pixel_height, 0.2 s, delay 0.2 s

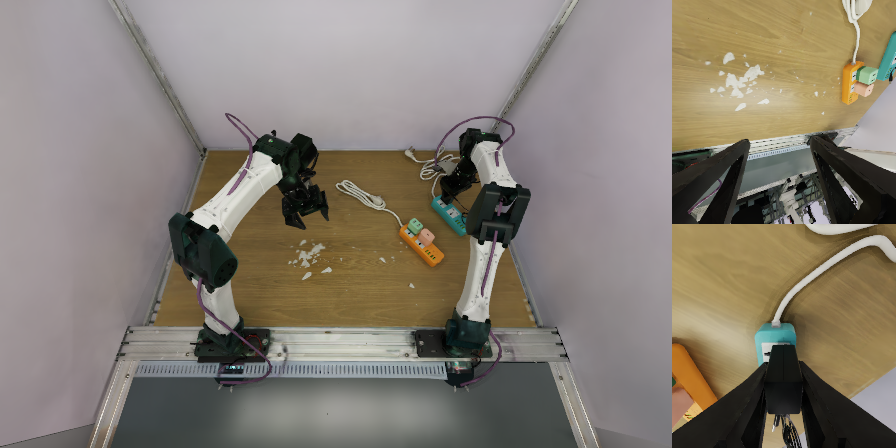R 389 781 583, -4 100 3, 86 2 52, 26. L -60 646 394, 35 93 -16, 92 -31 23, 61. Camera 849, 0 86 51, 100 0 0

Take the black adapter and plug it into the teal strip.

R448195067501501500483 L314221203500500500501
